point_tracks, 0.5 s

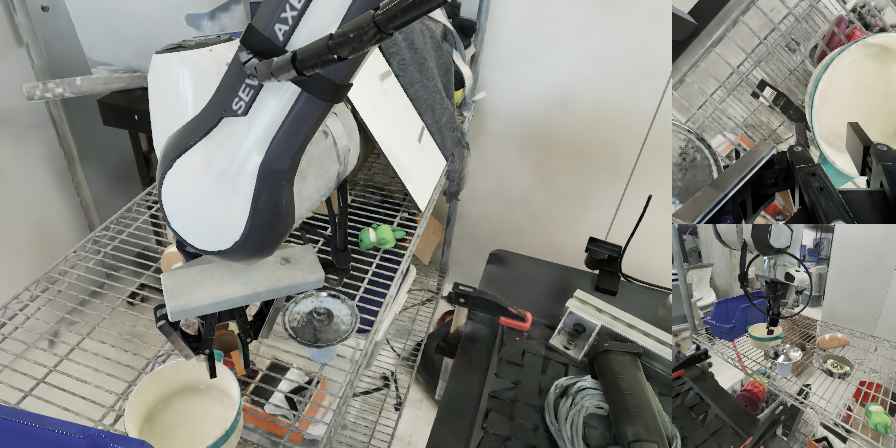R -122 154 586, -2 87 49, -91 18 -37, 34. Camera 564, 0 -80 -61
0: (218.6, 272.5, 0.527)
1: (251.0, 354.0, 0.596)
2: (203.6, 367.4, 0.576)

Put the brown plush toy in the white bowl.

0: (200.8, 237.4, 0.602)
1: (244.2, 296.5, 0.694)
2: (183.6, 324.9, 0.653)
